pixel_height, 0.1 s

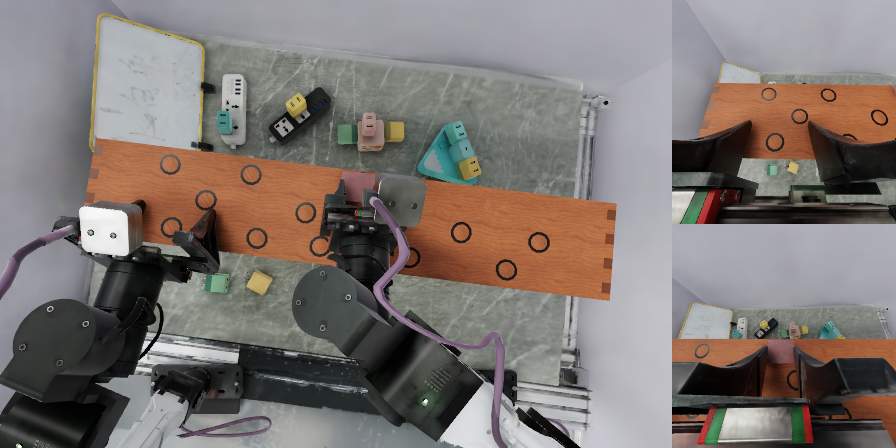R 34 463 80, 5 32 95, 99 8 -8, 43. L -207 466 49, 11 35 93, 99 0 -11, 91. Camera 853, 1 100 7, 100 -1 0

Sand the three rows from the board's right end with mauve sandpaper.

R336195359489484495485 L179220359490500504501
